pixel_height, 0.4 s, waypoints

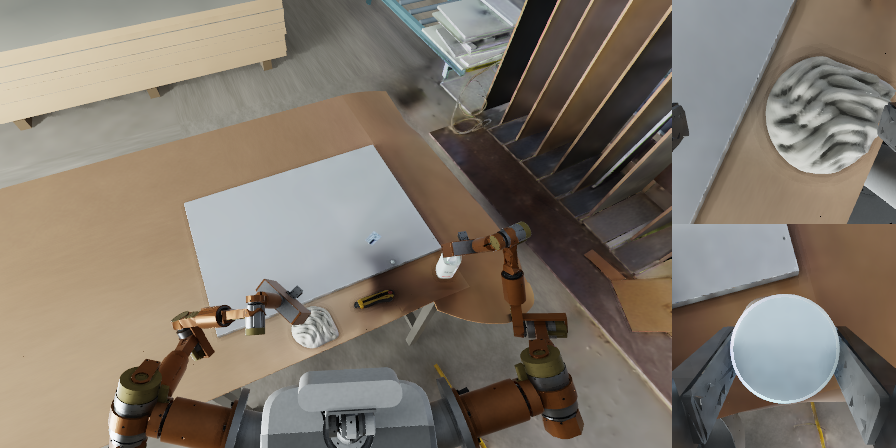R 419 1117 632, -6 90 42, 99 0 15, 36. L -120 1147 451, 29 90 32, 74 0 -67, 84. Camera 1307, 0 83 55, 100 0 0

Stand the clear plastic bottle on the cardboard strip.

R456252176501500500464 L298303160500500500501
